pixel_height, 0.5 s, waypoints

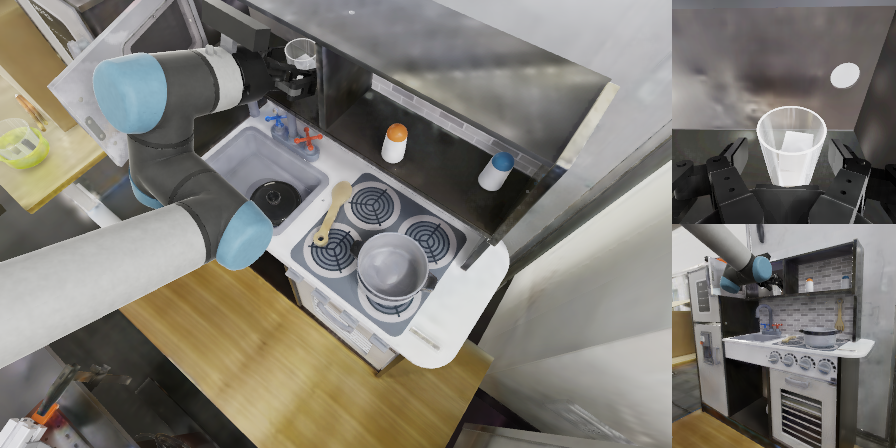R -59 402 497, 56 43 70, 78 0 -63, 70. Camera 914, 0 89 46, 100 0 0

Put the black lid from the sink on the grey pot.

R241084549493500505477
